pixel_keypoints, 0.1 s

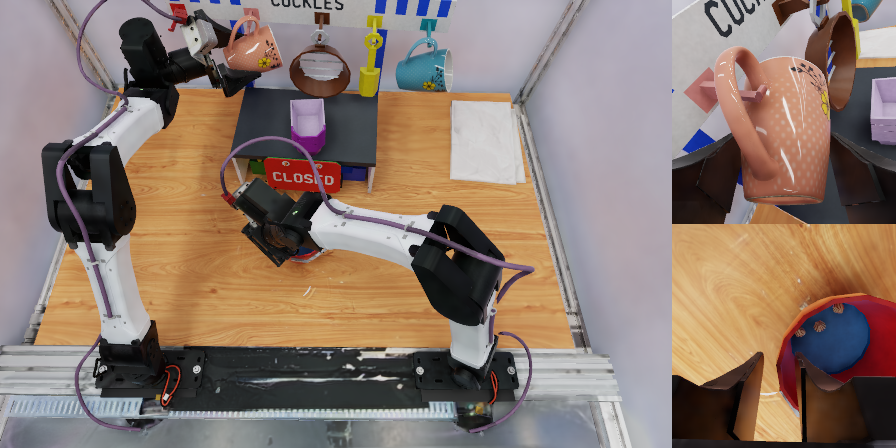R -120 53 854, -39 12 91, 62 -70 36, 28. L -178 -341 826, 92 -36 16, 37 93 -4, 76. Camera 855, 2 -46 -89

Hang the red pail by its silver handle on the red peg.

R461531497435552496452524499 L356284517419281509405230509
